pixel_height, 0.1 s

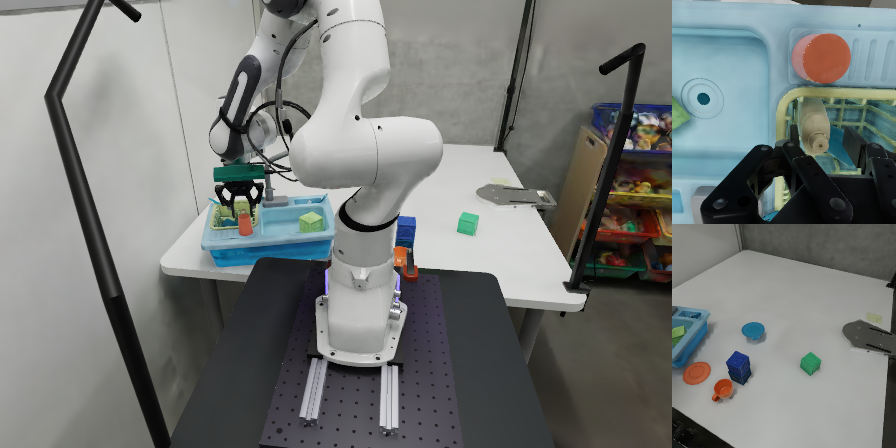R -277 600 1100, 0 100 -2, -99 -1 -17, 48. Camera 725, 0 50 87, 100 0 0

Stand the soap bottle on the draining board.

R243214123503501499499
